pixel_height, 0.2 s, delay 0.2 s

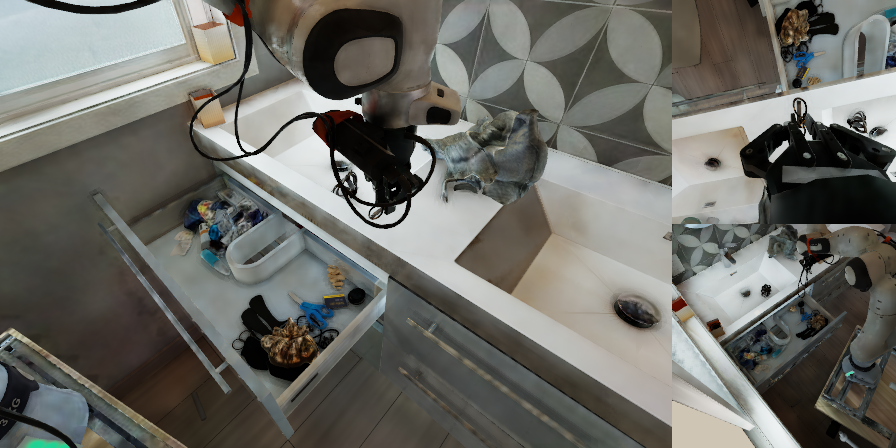R 66 381 435, 0 100 1, -56 -1 83, 18. Camera 447, -4 70 71, 100 5 0

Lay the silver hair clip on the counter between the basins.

R416210040498506499482
